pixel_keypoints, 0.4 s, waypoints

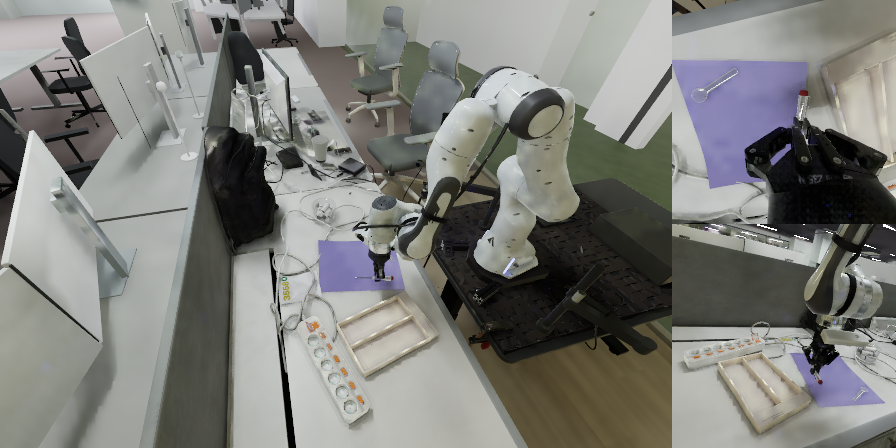R 151 193 1074, 5 74 67, 0 67 -75, 13. Camera 931, -1 -73 -68

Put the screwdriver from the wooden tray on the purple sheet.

R541542530538570525539577534
